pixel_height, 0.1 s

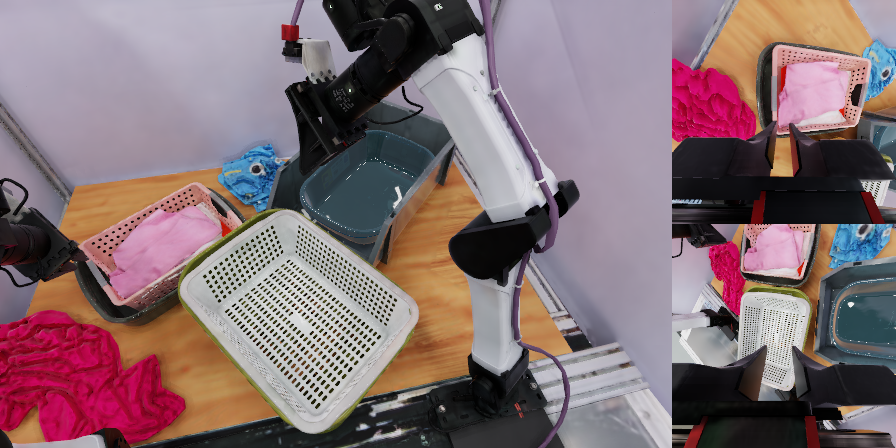R -36 354 426, -67 73 15, 52 31 80, 40. L -463 527 366, -26 78 57, 67 -28 69, 20. Camera 717, 0 76 65, 100 0 0

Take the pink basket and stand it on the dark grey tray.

done
